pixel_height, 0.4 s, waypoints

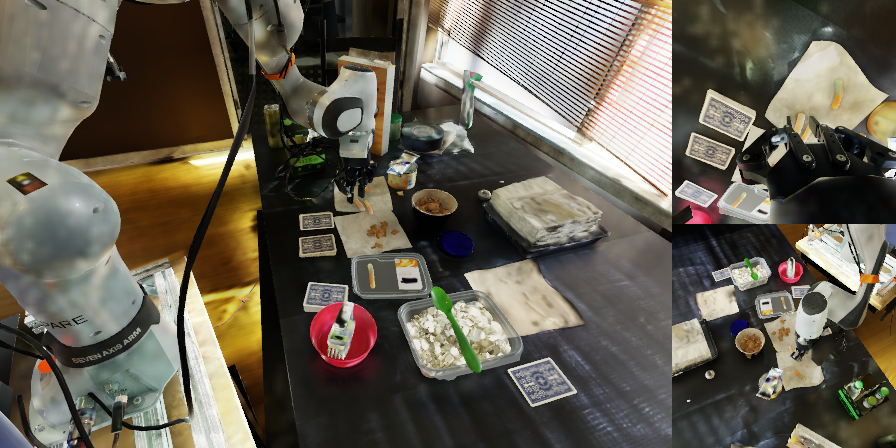R 42 545 762, -1 100 2, 80 -1 60, 36. Camera 572, -2 65 76, 100 2 0

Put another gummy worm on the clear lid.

R356198019498501499500
